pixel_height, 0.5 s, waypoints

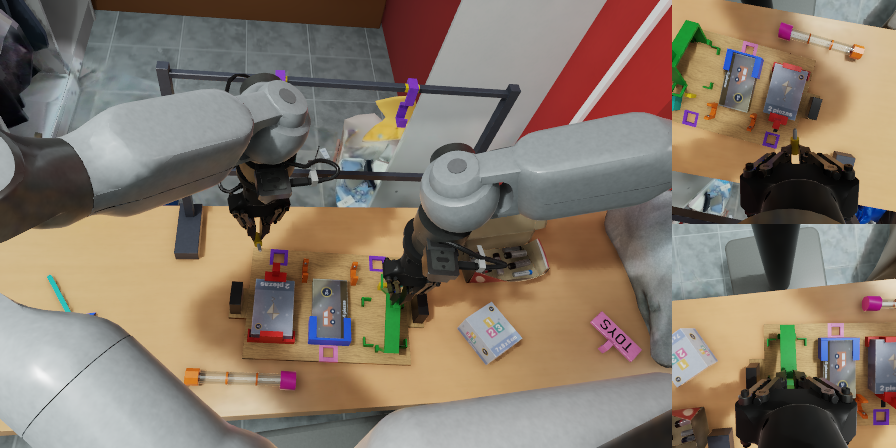R 211 761 359, 0 100 -3, -100 0 -1, 12. L -34 725 446, -3 100 1, -96 -2 -27, 12. Camera 873, 11 83 55, 99 -14 0

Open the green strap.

R399313121500500500496 L257237148500500500488
